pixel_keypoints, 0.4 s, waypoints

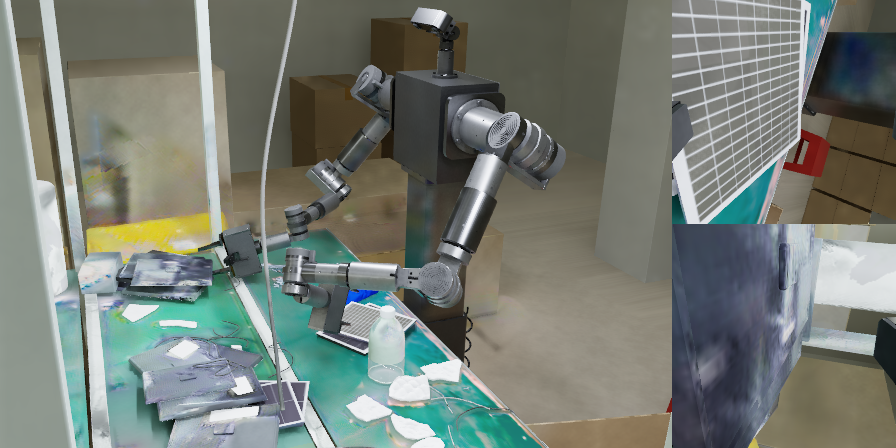R -398 115 2212, -96 26 -6, -22 -89 -41, 80. L 37 214 1858, 43 22 87, 25 -96 12, 80. Camera 944, 0 -94 -34

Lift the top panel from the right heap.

R408543501371569497367533500 L494614500519593500509654500
